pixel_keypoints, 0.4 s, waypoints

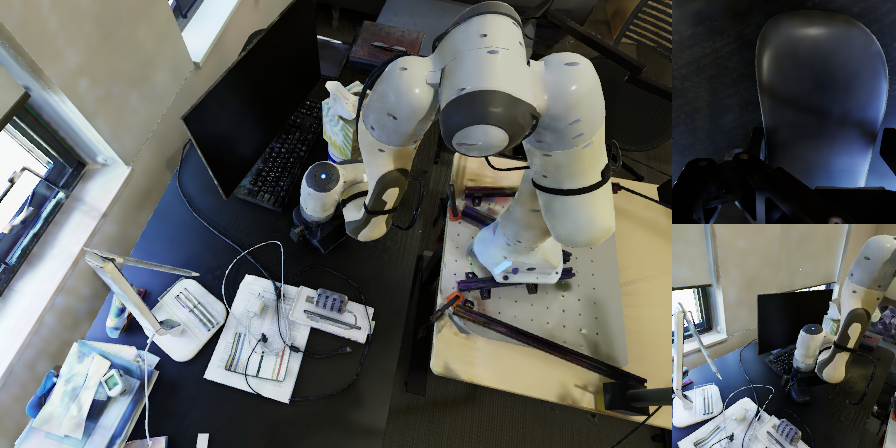R -65 14 1104, -11 32 94, -76 58 -29, 84. Camera 1015, 0 -45 -89

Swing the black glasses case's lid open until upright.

R482480483494485487465521483
